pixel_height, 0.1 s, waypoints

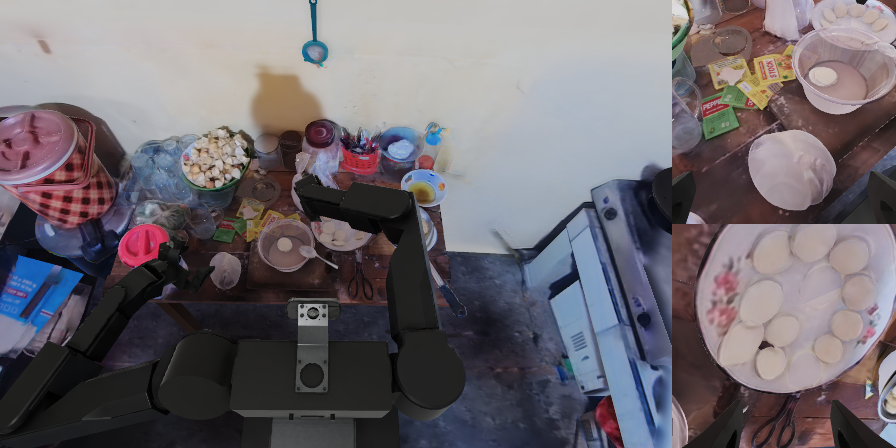R -12 1076 672, 30 95 6, 88 -30 37, 50. L -359 991 474, 49 57 66, 80 0 -60, 99. Camera 1219, 1 86 51, 100 -1 0

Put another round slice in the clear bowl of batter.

R351223073496511481499 L198259228501500500500
